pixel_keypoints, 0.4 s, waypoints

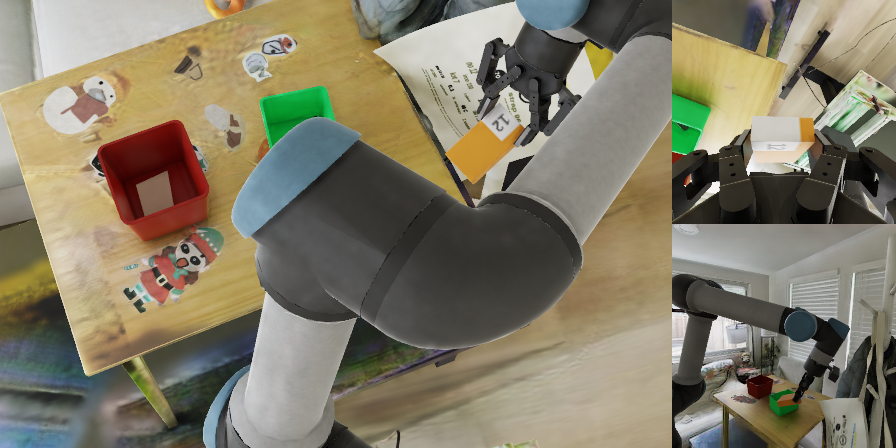R 218 -130 1152, -28 68 68, 71 62 -32, 51. Camera 1744, 0 -42 -91

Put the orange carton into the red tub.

R590207528550298529576332533
